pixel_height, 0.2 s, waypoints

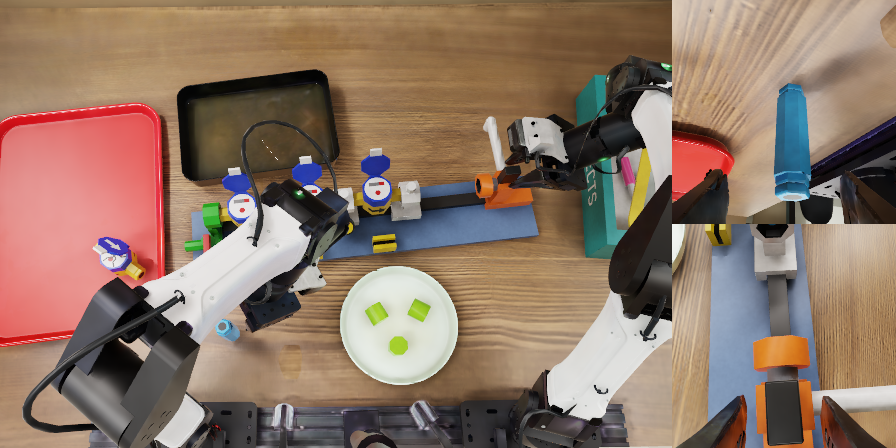R 273 789 341, -64 77 -3, -4 0 100, 37. L -129 803 137, -41 89 -21, 50 2 -87, 54. Camera 906, 0 95 31, 100 0 0

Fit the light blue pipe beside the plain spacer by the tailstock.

R515173116500499500499 L237321066495500504501
